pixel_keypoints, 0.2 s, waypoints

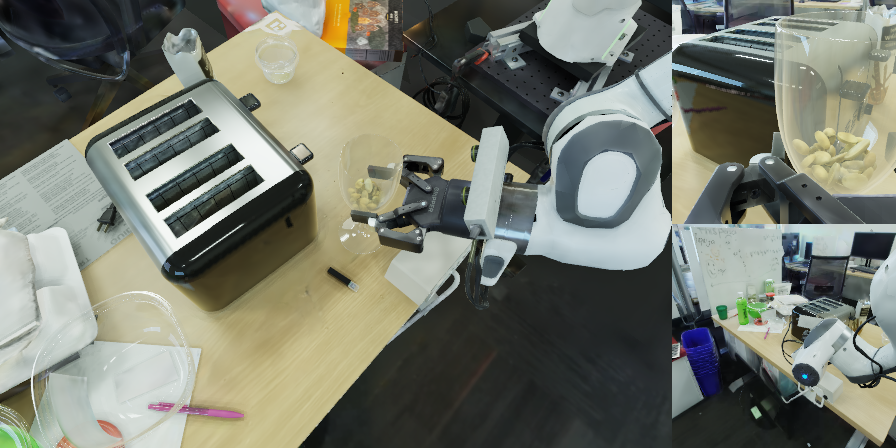R 39 -44 552, -92 -18 34, 33 -83 44, 74. Camera 632, 1 -46 -89

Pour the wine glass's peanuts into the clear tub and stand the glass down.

R613473491517487493534416484
